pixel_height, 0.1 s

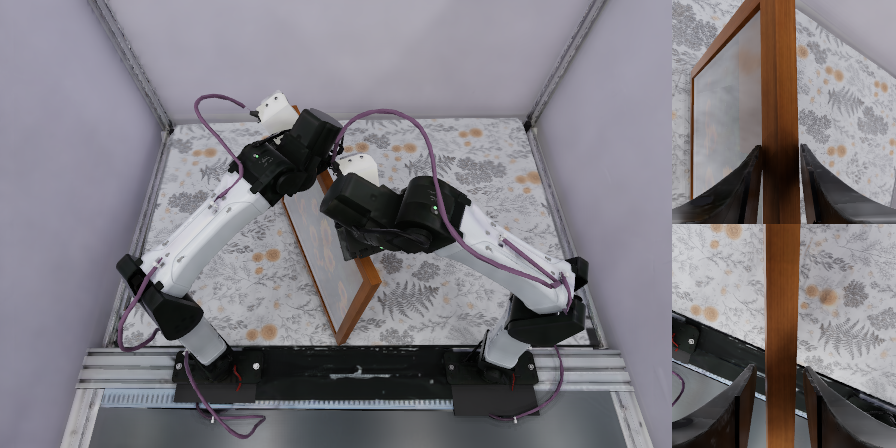R 21 629 320, -29 80 52, 92 9 38, 36. L -60 628 508, -6 55 83, 85 -41 34, 28. Camera 959, -2 87 49, 100 2 0

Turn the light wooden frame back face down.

R356242330517504513500 L312156331499500501495
